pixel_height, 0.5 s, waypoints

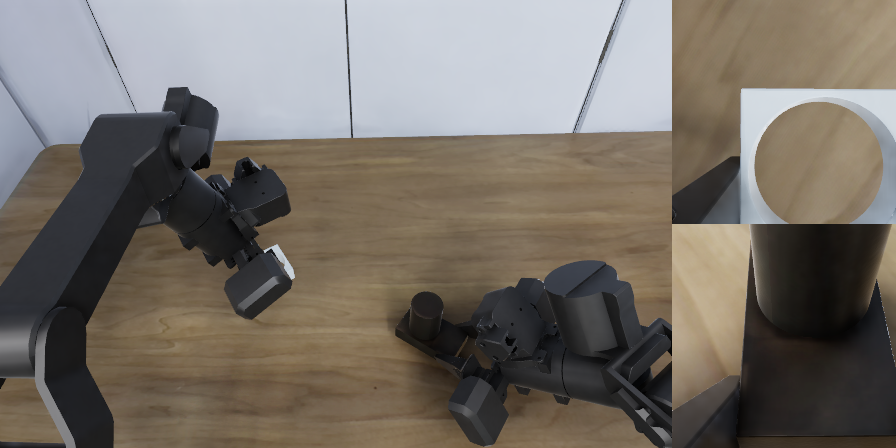R 105 532 269, -66 58 48, 59 1 80, 39. L -120 474 354, 32 93 18, 50 0 -87, 42. Camera 556, -5 75 66, 100 6 0

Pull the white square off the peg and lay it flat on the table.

R459328105472522542461 L194267043501442500458
